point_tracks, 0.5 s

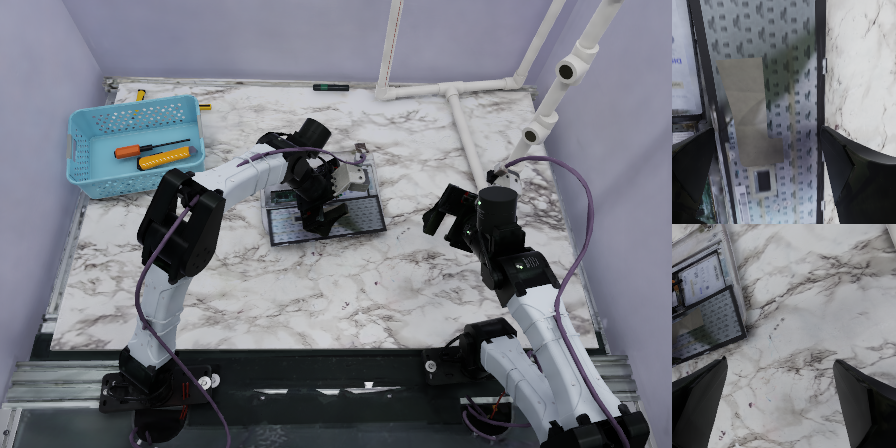R 220 -4 934, -12 -44 89, 92 30 27, 88. L -25 -21 1058, 52 41 75, 14 82 -55, 88. Camera 964, 4 -48 -87
0: (471.8, 252.5, 0.828)
1: (425.1, 213.4, 0.920)
2: (472.5, 229.9, 0.949)
10: (292.3, 188.9, 0.969)
11: (327.7, 234.8, 1.029)
12: (321.6, 195.1, 1.088)

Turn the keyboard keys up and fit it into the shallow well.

0: (471.8, 252.6, 0.828)
1: (425.1, 213.5, 0.920)
2: (472.6, 230.0, 0.949)
10: (294.2, 186.4, 0.946)
11: (330.0, 230.6, 1.014)
12: (324.1, 187.6, 1.064)
